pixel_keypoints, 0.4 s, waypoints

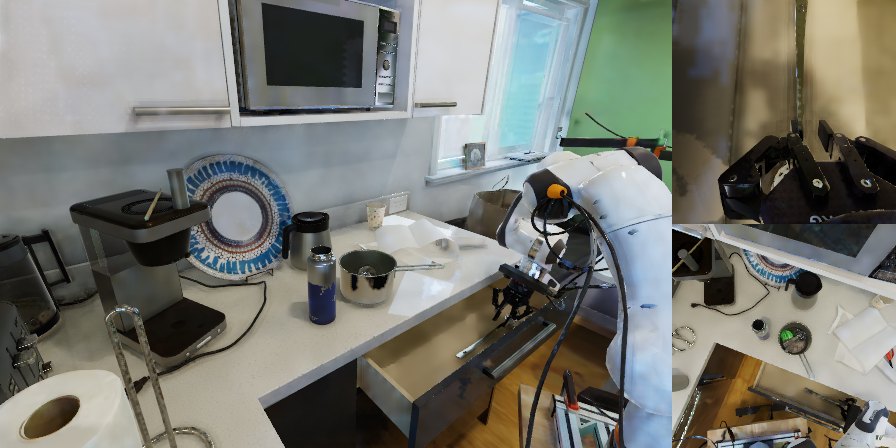R 547 321 1077, -45 88 13, -58 -40 71, 30. Camera 551, 0 -93 -36

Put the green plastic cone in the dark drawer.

R680533409667590410655579407
